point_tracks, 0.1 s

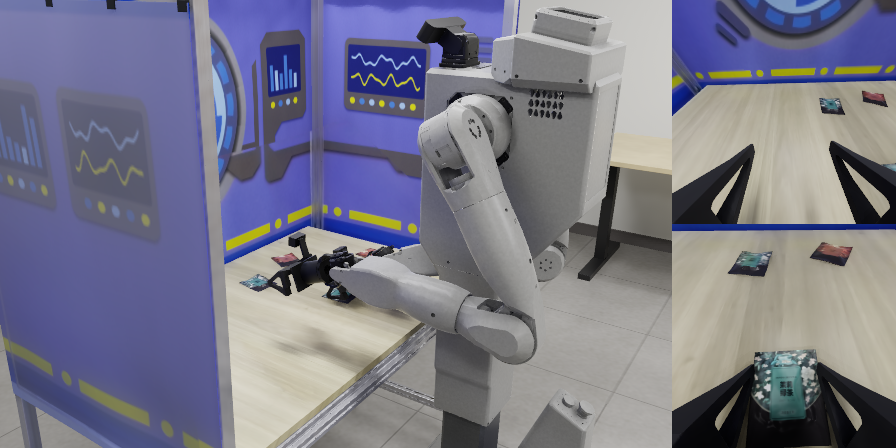R 3 196 2000, -65 45 62, 55 -28 78, 74. L -140 137 1757, -77 14 63, 58 -28 77, 88. Camera 884, 0 -94 -34
0: (364.3, 273.8, 1.926)
1: (328.2, 295.8, 1.963)
2: (345.8, 284.5, 2.037)
10: (316.9, 271.8, 1.682)
11: (295.5, 269.5, 1.799)
12: (269.0, 283.6, 1.716)

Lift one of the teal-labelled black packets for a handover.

0: (364.7, 274.4, 1.927)
1: (329.4, 296.2, 1.967)
2: (345.9, 285.5, 2.036)
10: (316.9, 271.8, 1.682)
11: (295.5, 269.5, 1.799)
12: (269.1, 283.6, 1.716)
